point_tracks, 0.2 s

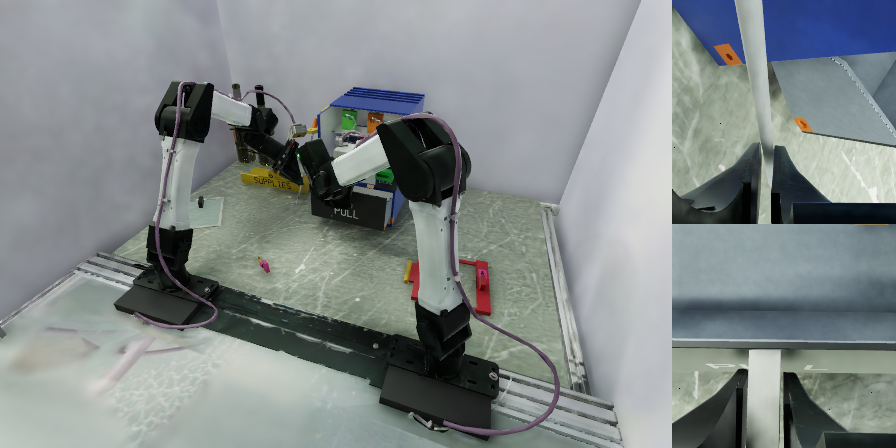R 24 -62 971, 32 -8 94, 93 22 -30, 12. L -108 -134 1090, 84 50 22, 33 -14 -94, 4. Camera 627, 0 -82 -58
0: (329.8, 201.9, 0.857)
1: (339.5, 199.6, 0.975)
2: (350.7, 202.0, 0.966)
10: (264.9, 157.9, 1.063)
11: (301.1, 178.5, 1.078)
12: (299.2, 180.5, 1.101)

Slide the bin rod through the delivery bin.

0: (332.5, 200.9, 0.880)
1: (343.6, 200.2, 0.996)
2: (350.4, 201.5, 0.990)
10: (264.9, 157.9, 1.063)
11: (301.0, 178.7, 1.081)
12: (299.4, 180.3, 1.099)
